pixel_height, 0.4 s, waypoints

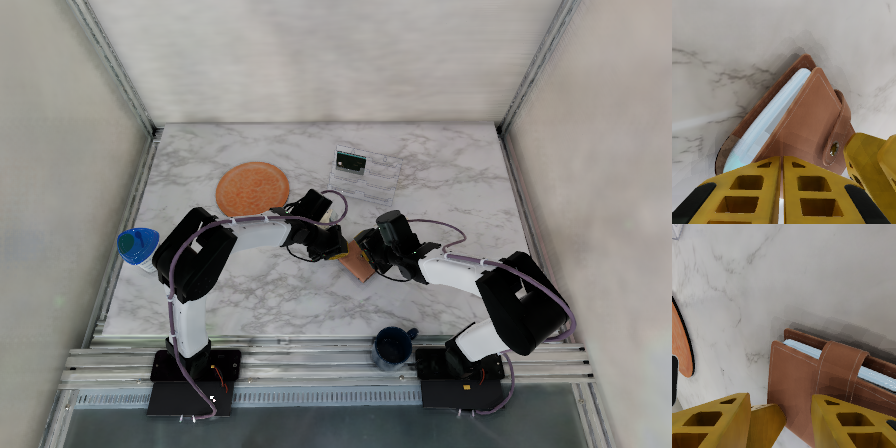R 75 903 460, -48 73 49, 51 68 -52, 30. L 27 923 451, 63 78 3, 77 -63 9, 0. Camera 954, 1 86 51, 100 -1 0

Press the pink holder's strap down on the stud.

R363251043498500500479 L345252031503500499500
